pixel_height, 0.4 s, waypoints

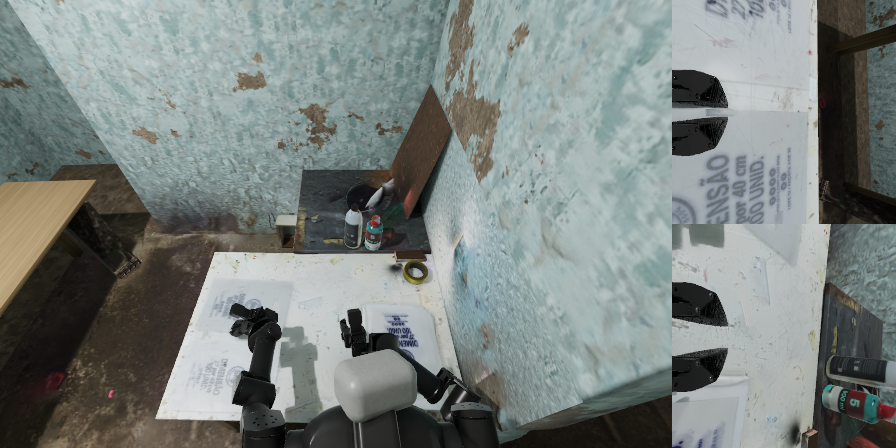R 49 1183 531, -11 64 76, 99 -1 15, 24. L -472 1336 551, -75 65 5, 7 1 100, 9. Camera 1353, 0 75 67, 100 0 0

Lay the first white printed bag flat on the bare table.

R349320170500500500501 L230331021500497501491
